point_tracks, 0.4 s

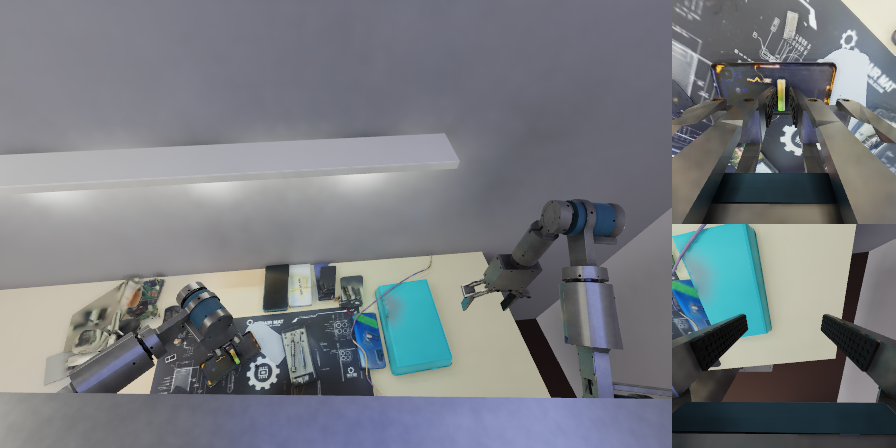R 377 215 823, 0 64 77, 100 0 0, 92. L -288 368 905, -2 64 77, 79 -47 40, 18. Base. Camera 958, 2 -64 -77
0: (501.1, 284.6, 0.731)
1: (460.7, 307.7, 0.823)
2: (504.2, 307.7, 0.823)
10: (223.2, 338.8, 0.812)
11: (240.1, 349.9, 0.912)
12: (227.8, 358.4, 0.897)
base: (0.000, 0.000, 0.000)

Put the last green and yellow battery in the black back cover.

0: (501.1, 284.6, 0.731)
1: (460.7, 307.8, 0.823)
2: (504.3, 307.7, 0.823)
10: (217.5, 329.4, 0.800)
11: (236.9, 340.7, 0.902)
12: (221.6, 351.1, 0.883)
